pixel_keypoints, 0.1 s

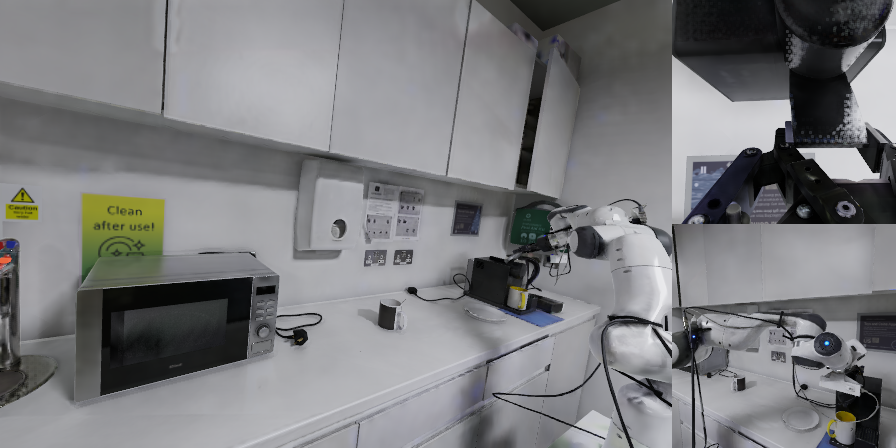R 952 148 1418, -51 38 78, -85 -6 -52, 52. Camera 489, 10 -99 -9

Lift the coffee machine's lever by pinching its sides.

R700527514677538505674538520
